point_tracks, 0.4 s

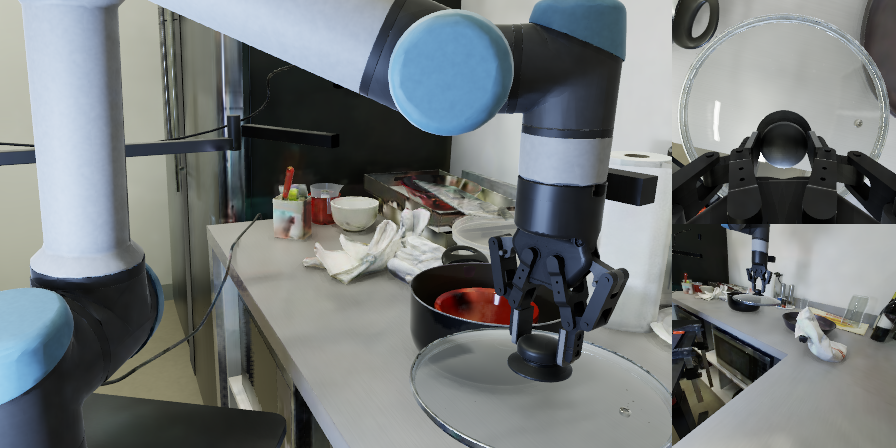R 199 108 584, -1 96 27, 57 23 -79, 42. Camera 455, 0 -96 -27
0: (557.7, 215.2, 0.552)
1: (518.1, 324.7, 0.609)
2: (572.7, 349.0, 0.559)

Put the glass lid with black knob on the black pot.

0: (557.6, 185.3, 0.652)
1: (538.2, 287.0, 0.693)
2: (555.0, 293.2, 0.676)
